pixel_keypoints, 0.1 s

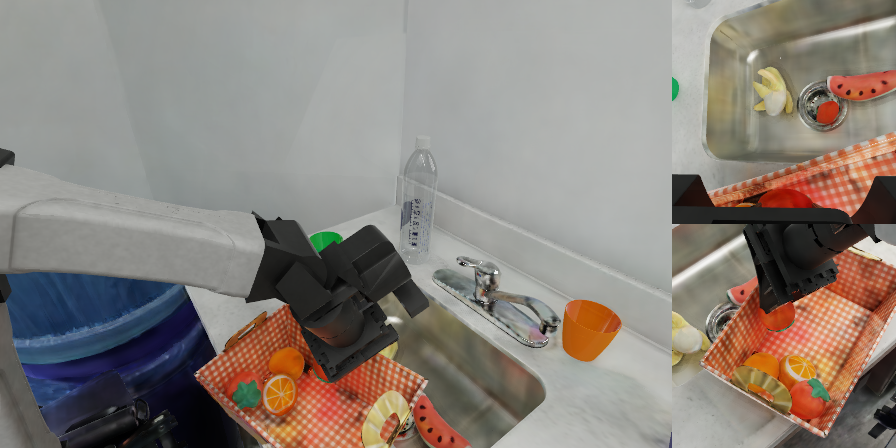R -6 188 533, 26 46 85, 50 69 -53, 40. Camera 515, -4 -87 -49

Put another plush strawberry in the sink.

R461576468491608461504657457
